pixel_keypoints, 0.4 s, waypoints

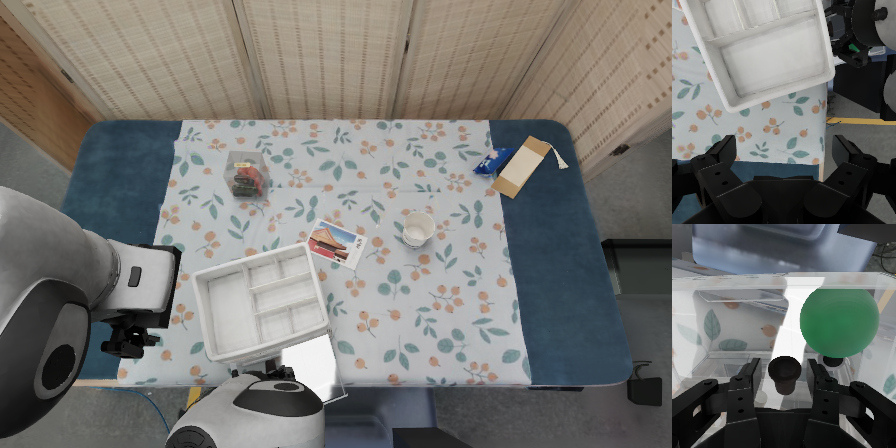R -129 297 708, 8 14 99, -97 26 4, 41. L -267 125 542, -1 39 92, -1 92 -39, 85. Camera 864, -1 -38 -92

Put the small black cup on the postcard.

R416757498451720499418733499
